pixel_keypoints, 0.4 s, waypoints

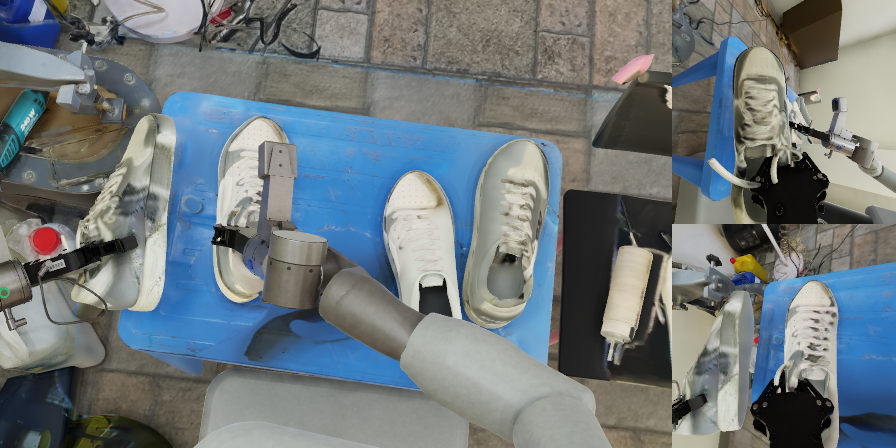R -151 9 1208, -42 -17 89, 89 12 44, 12. L -286 30 1142, 81 -29 50, 46 -22 -86, 19. Camera 1269, 0 -25 -97

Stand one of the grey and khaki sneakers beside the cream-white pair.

R424536502389511504402514500 L205573500293530507289534493
